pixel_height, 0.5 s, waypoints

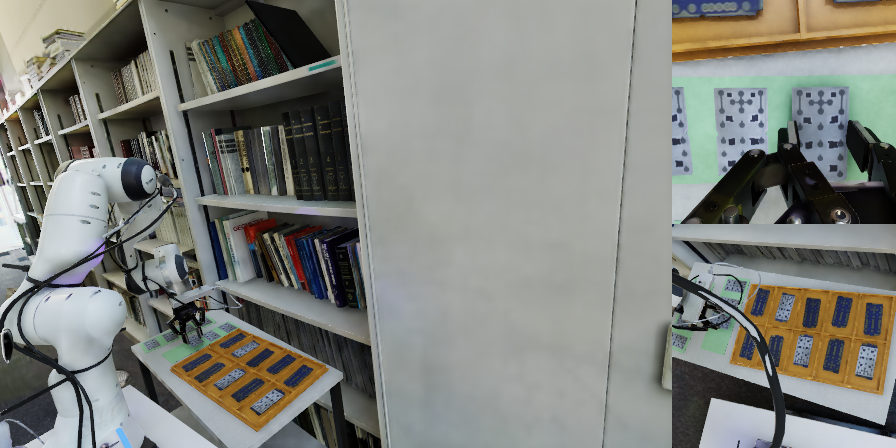R -587 644 1135, 15 98 -14, -69 0 -72, 42. Camera 643, -3 25 97, 99 12 0

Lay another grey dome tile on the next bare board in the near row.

R199335035499533500488
